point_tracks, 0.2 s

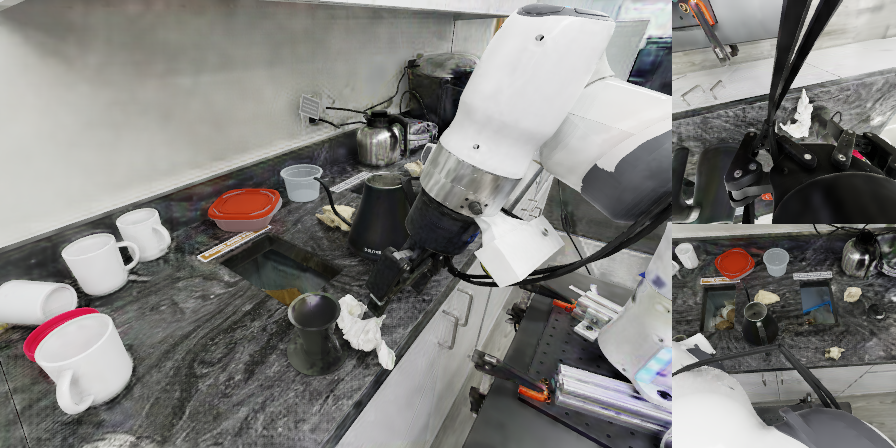R 81 104 442, -30 79 54, -73 18 -66, 87. Camera 401, -4 -87 -50
0: (436.4, 231.7, 0.377)
1: (418.0, 288.3, 0.477)
2: (369.5, 314.6, 0.406)

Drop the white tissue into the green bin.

0: (431.6, 238.5, 0.383)
1: (414.3, 292.9, 0.483)
2: (366.0, 319.8, 0.412)
